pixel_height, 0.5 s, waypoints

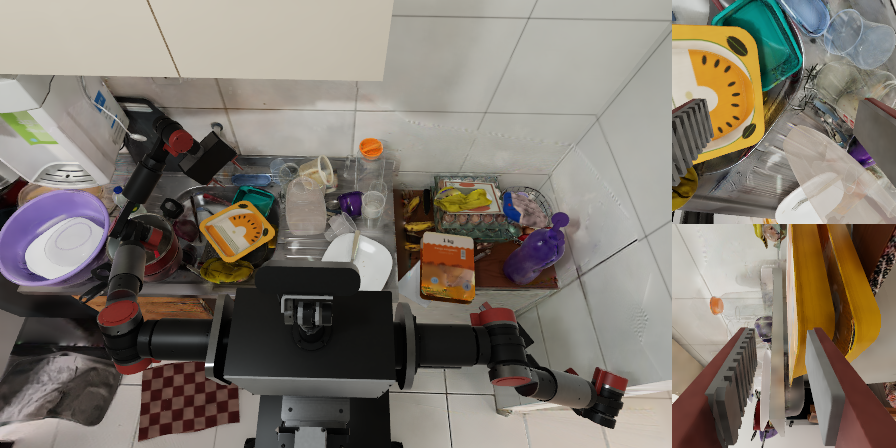R 492 1234 369, -50 1 86, -1 100 -1, 24. L -327 997 721, 32 93 17, 72 -35 60, 70. Camera 1321, 1 88 48, 100 -1 0

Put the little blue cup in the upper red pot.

R485308086500500500499 L275164233525500518501
